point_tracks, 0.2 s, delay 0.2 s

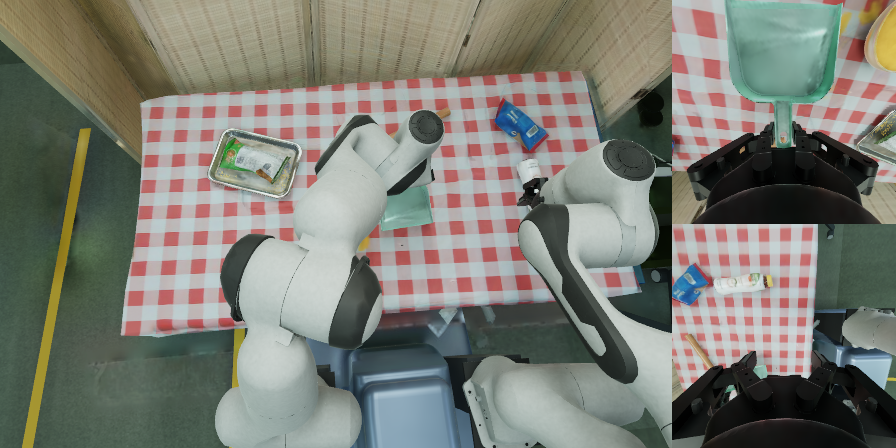R 398 1 909, -1 27 96, 6 96 -27, 85. L 161 -154 1139, -3 9 100, -98 19 -4, 26. Camera 1175, 0 -29 -96
0: (554.4, 206.8, 0.793)
1: (521.9, 201.0, 0.923)
2: (530.8, 249.2, 0.894)
10: (405.8, 154.1, 1.019)
11: (388.8, 167.0, 1.138)
12: (405.8, 163.9, 1.140)

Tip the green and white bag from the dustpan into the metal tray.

10: (420.9, 174.2, 1.032)
11: (406.9, 186.1, 1.150)
12: (414.2, 184.5, 1.151)
